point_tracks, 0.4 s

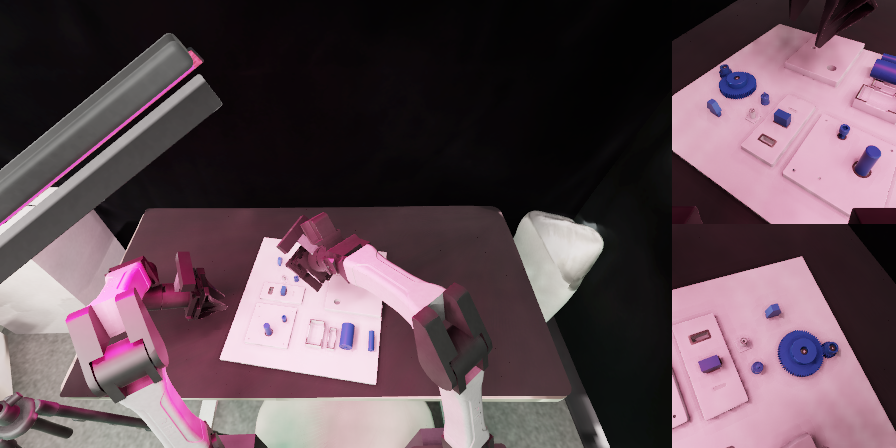R -43 122 909, -41 14 90, 55 -74 37, 61. L -289 198 893, 81 4 58, 40 69 -60, 28. Camera 882, -1 -65 -76
0: (338.9, 270.7, 0.801)
1: (310.1, 284.8, 0.894)
2: (328.3, 259.4, 0.924)
10: (169.0, 307.4, 0.823)
11: (222.9, 310.8, 0.879)
12: (218.9, 294.9, 0.908)

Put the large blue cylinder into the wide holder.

0: (348.1, 282.3, 0.758)
1: (323.7, 308.3, 0.845)
2: (337.5, 276.3, 0.884)
10: (169.0, 307.5, 0.823)
11: (222.9, 310.9, 0.879)
12: (218.9, 294.9, 0.908)
